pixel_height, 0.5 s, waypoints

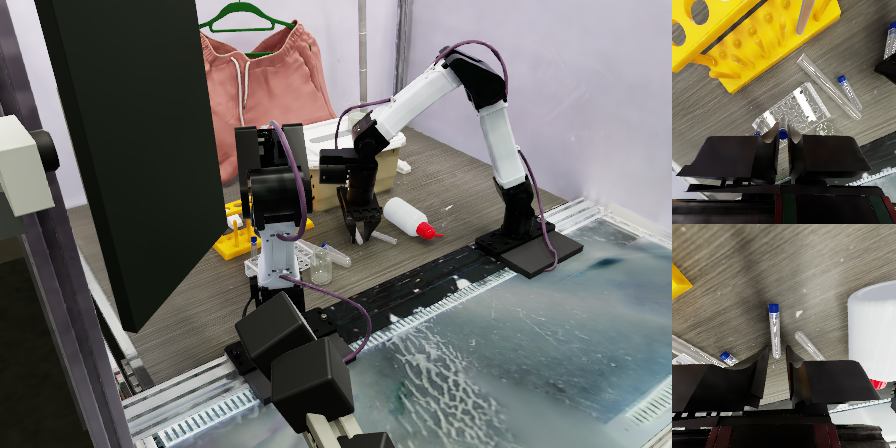R 52 707 1116, -7 94 33, 98 -1 22, 26. L -133 648 1006, -5 85 52, 100 0 9, 12. Camera 723, 0 52 85, 100 0 0

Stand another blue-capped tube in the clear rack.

R359235015500500500492 L273239076501501500512
